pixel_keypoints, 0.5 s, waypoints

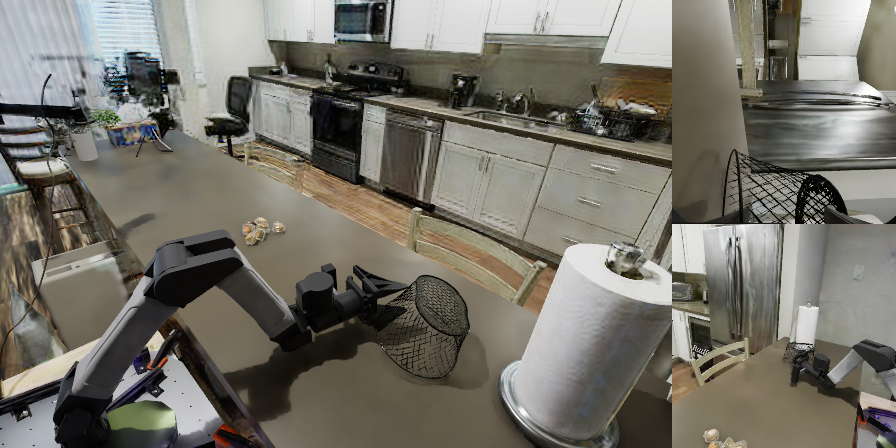R 141 161 744, 88 -27 38, -5 -87 -49, 64. Camera 578, 3 -88 -48

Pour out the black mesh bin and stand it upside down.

R508633503552627522559583504
